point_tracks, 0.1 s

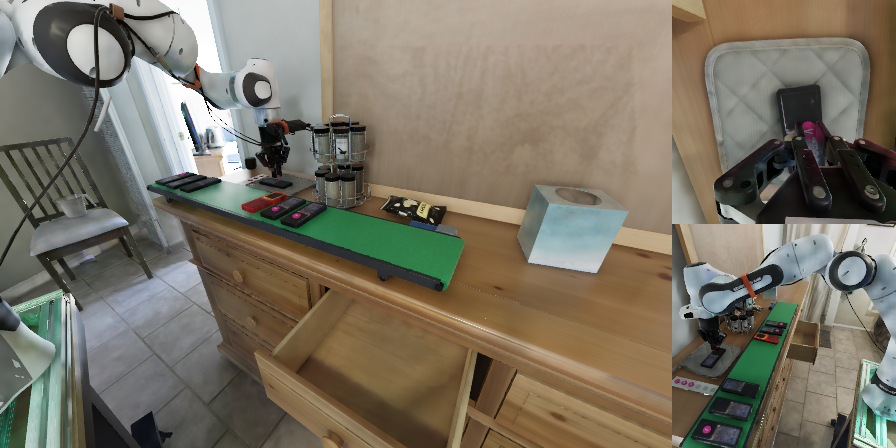R -213 -183 947, 5 88 46, -65 38 -66, 18. Camera 335, -4 -88 -47
0: (271.4, 138.9, 0.891)
1: (281.1, 172.0, 0.959)
2: (272.6, 174.7, 0.934)

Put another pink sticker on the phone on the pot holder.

0: (275.6, 139.3, 0.890)
1: (282.1, 173.0, 0.954)
2: (278.1, 174.5, 0.939)
